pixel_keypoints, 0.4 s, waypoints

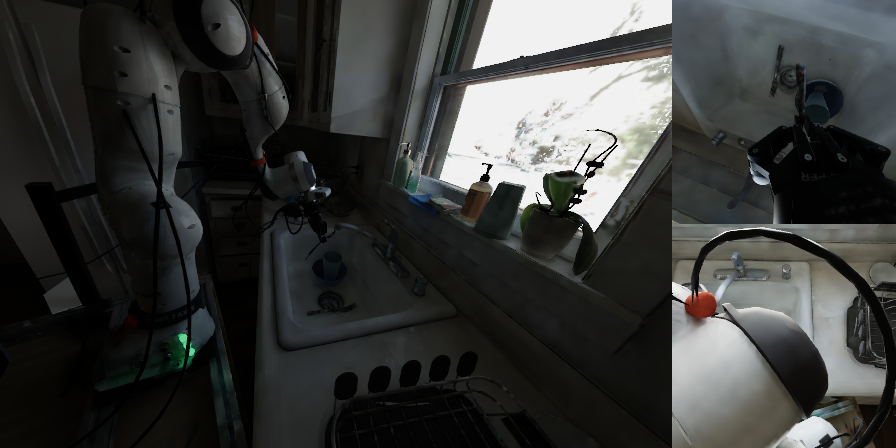R -55 62 865, 29 90 33, -49 -16 86, 13. Camera 498, 11 -90 -42

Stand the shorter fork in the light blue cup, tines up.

R484478569502509572502507559
